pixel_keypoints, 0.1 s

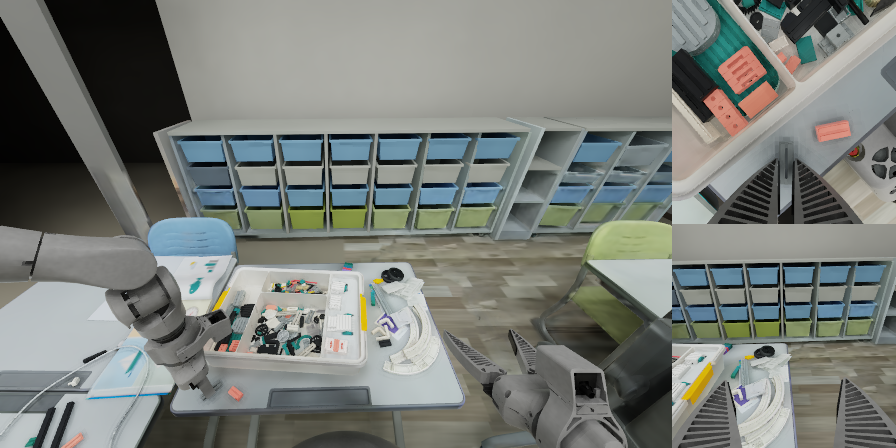R 284 222 487, -1 -18 98, 100 -1 0, 119. L -304 394 585, 0 84 55, 74 37 -57, 13. Base. Camera 666, 0 -84 -55

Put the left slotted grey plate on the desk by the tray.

R688742500609668500675667500 L357707502377757496369736508 B500500500
